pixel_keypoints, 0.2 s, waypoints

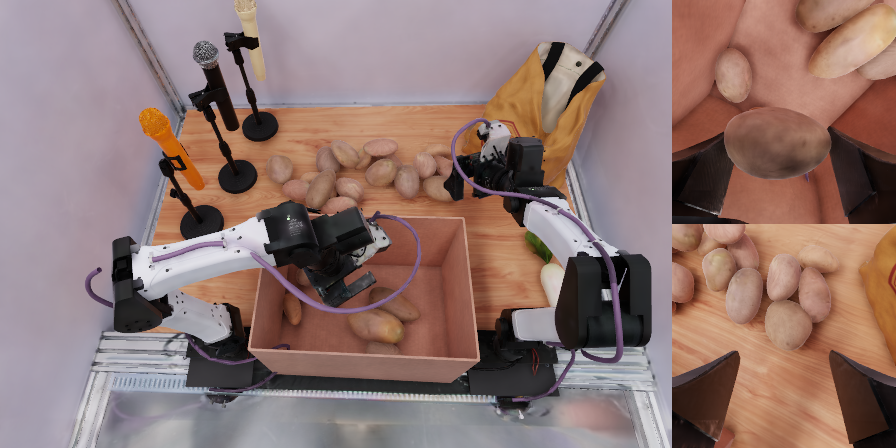R 304 -107 963, -35 -39 85, 93 -27 25, 91. L -13 113 808, 30 31 90, 48 77 -42, 86. Camera 947, -5 -48 -88

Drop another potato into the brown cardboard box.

R663455497607438494649419497 L470566493501604504486564483
